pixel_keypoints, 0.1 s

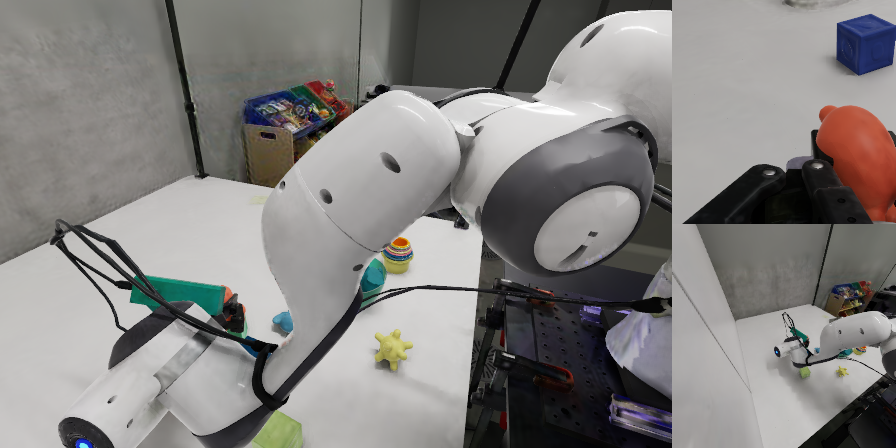R -217 147 670, 9 -21 97, 99 15 -6, 30. Camera 571, 0 -86 -50

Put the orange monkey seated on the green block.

R359661503384612501395615504
